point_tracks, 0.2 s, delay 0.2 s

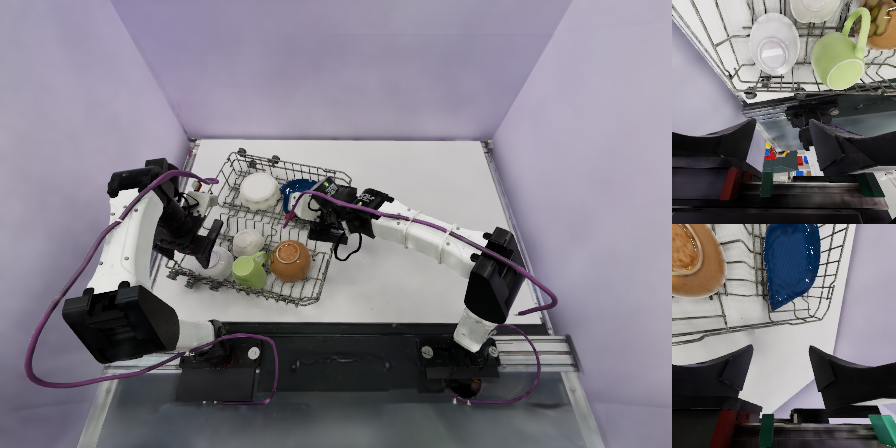R 7 -25 809, -28 -8 96, 16 -99 -4, 91. L -355 81 728, -1 49 87, 97 21 -11, 91. Camera 857, 0 -51 -86
0: (353.7, 217.2, 0.694)
1: (335.3, 234.9, 0.811)
2: (342.2, 193.9, 0.807)
10: (165.1, 234.6, 0.624)
11: (210.4, 262.7, 0.722)
12: (168.0, 252.4, 0.734)

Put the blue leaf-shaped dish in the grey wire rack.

0: (353.8, 217.6, 0.695)
1: (335.4, 236.1, 0.811)
2: (342.3, 195.0, 0.809)
10: (165.1, 234.6, 0.624)
11: (210.6, 262.7, 0.722)
12: (167.9, 252.3, 0.734)
